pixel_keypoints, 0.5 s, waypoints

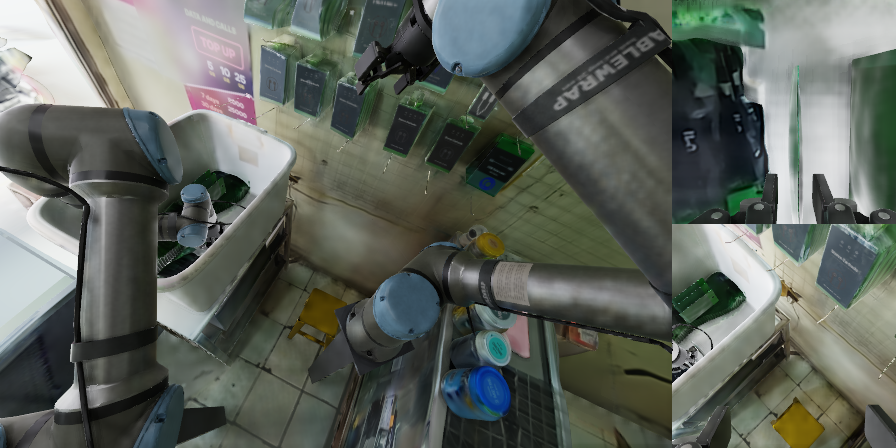R 85 -272 503, -36 13 92, 90 -21 38, 88. L -498 88 1017, -18 58 79, 43 -68 60, 26. Camera 663, 19 -58 -80

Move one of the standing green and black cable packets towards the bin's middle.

L374508504383528500377537507
